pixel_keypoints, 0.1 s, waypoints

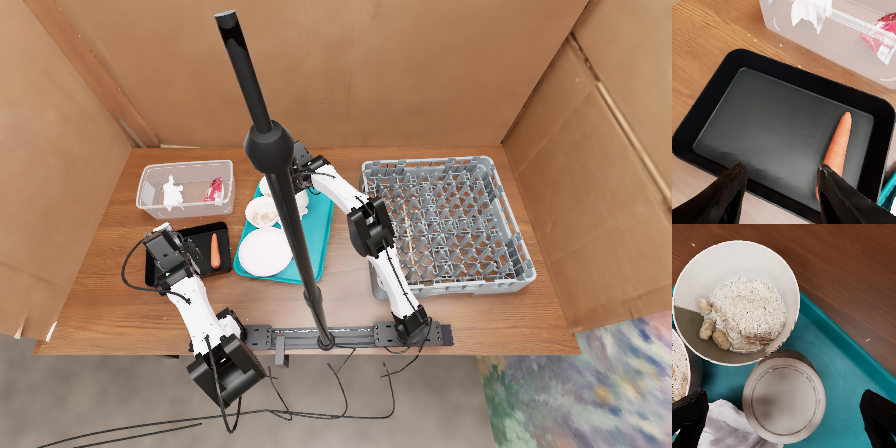R -138 -141 1101, -32 3 95, 81 -51 29, 83. L -450 81 909, -44 -16 89, 80 -52 30, 42. Camera 1018, 1 -48 -88

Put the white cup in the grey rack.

R469443539449465535476443537 L344559500354534499335550501
